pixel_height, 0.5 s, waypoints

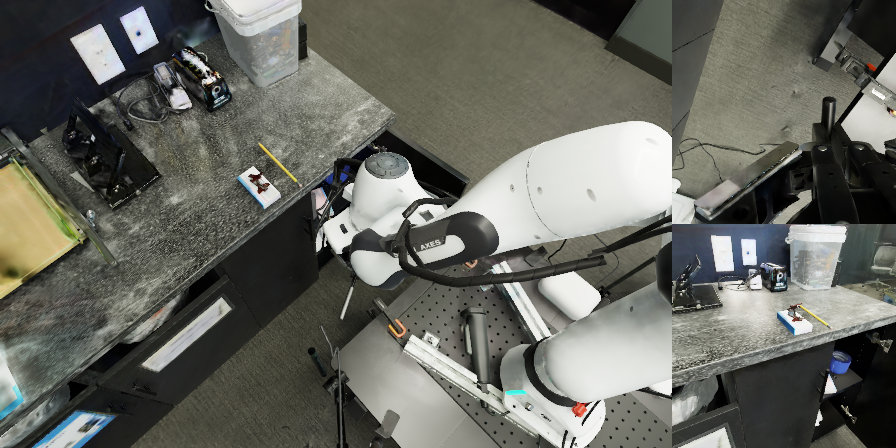R 48 899 341, -10 99 -14, 94 5 -33, 9. Camera 1334, 0 89 46, 100 0 0

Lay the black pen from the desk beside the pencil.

R340222454497571495491
